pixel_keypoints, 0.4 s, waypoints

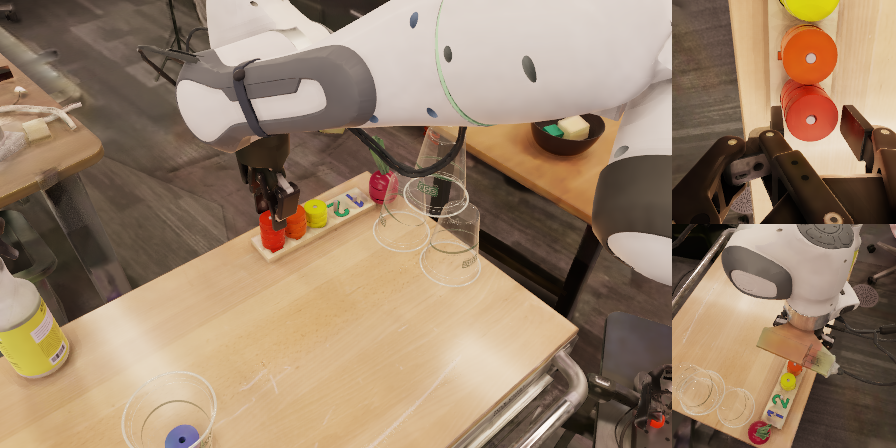R -98 -14 809, 0 72 70, 59 56 -58, 46. Camera 620, 0 -72 -69

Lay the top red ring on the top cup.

R430381488429467482445491496
